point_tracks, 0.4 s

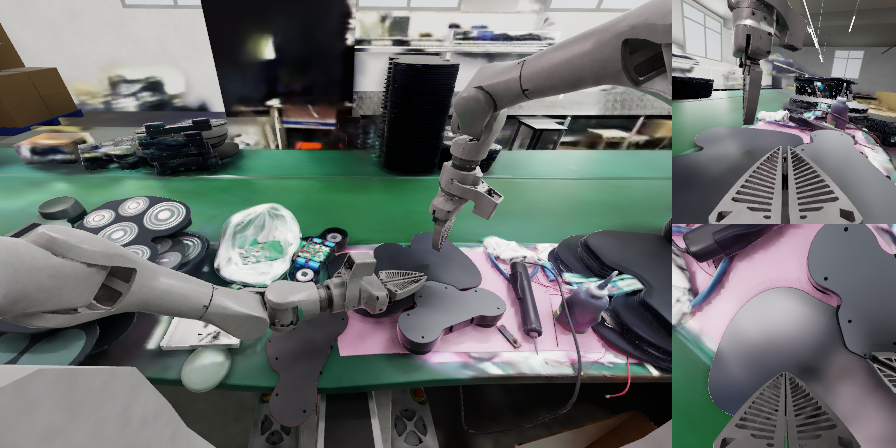R 278 61 742, -2 79 62, -70 43 -57, 0. L 205 135 662, 93 -8 36, 35 46 -81, 4. Base. Camera 558, 1 -81 -59
0: (449.4, 210.4, 0.668)
1: (439.1, 244.5, 0.748)
2: (435.6, 248.0, 0.736)
10: (376.7, 287.1, 0.619)
11: (422.7, 282.3, 0.653)
12: (416.8, 276.1, 0.672)
base: (0.000, 0.000, 0.000)

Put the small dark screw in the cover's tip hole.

0: (449.5, 210.3, 0.668)
1: (439.1, 244.5, 0.748)
2: (435.5, 248.0, 0.736)
10: (376.7, 287.7, 0.623)
11: (421.9, 282.3, 0.658)
12: (417.0, 277.1, 0.674)
